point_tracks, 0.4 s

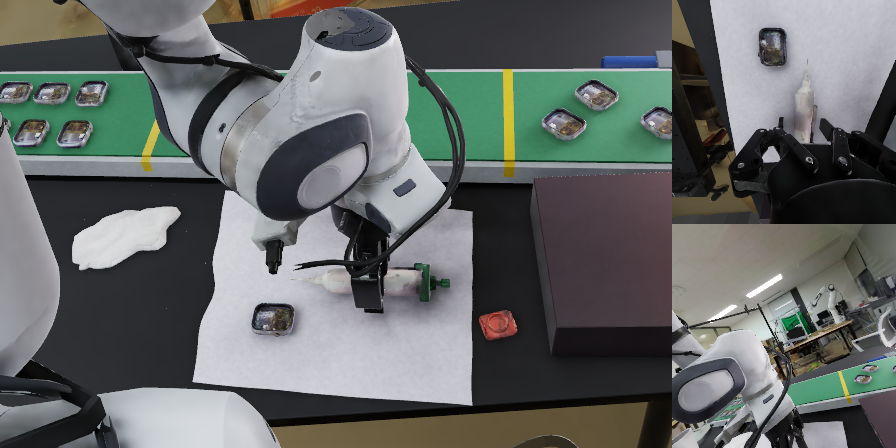R 46 64 896, 10 64 76, 13 -77 63, 67. Camera 748, -11 -64 -76
0: (369.4, 210.6, 0.805)
1: (373.4, 314.1, 0.868)
2: (380.8, 250.7, 0.923)

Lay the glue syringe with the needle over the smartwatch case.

0: (368.5, 210.0, 0.804)
1: (372.5, 313.5, 0.868)
2: (379.9, 249.9, 0.922)
